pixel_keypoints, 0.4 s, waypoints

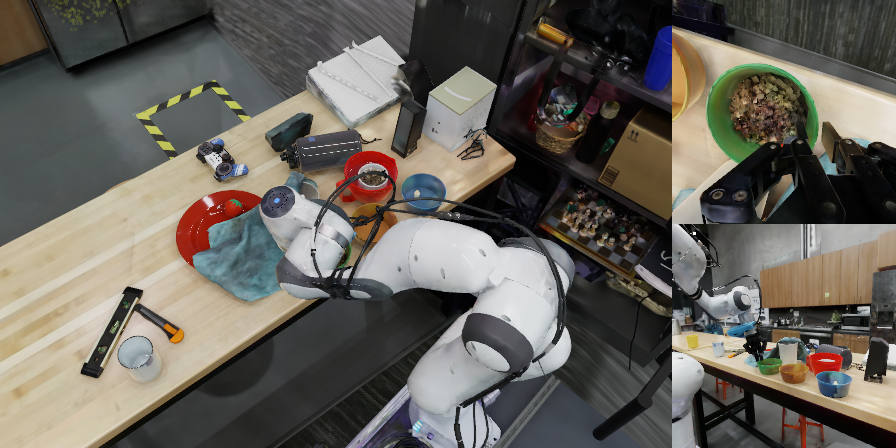R -58 92 1379, 15 40 91, -59 77 -24, 22. Camera 1246, 0 -57 -82

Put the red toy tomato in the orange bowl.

R448513479470525484447565476
